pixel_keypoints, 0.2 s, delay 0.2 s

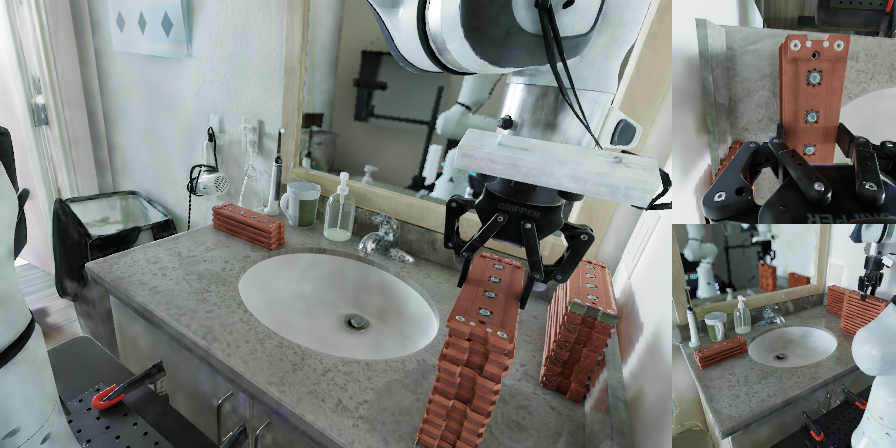R 179 75 406, -11 92 38, -86 -27 42, 61. Camera 401, 11 -92 -38

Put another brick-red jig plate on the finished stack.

R688447501700618493615575507
